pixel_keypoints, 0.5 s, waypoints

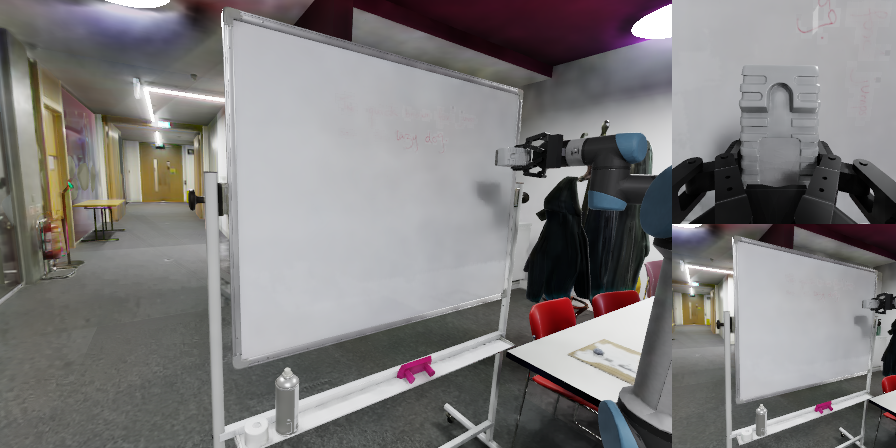R 594 -216 998, -47 -10 88, 2 -99 -11, 52. Camera 639, 3 -99 -14

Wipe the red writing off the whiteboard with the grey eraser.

R673379546637392534638378539
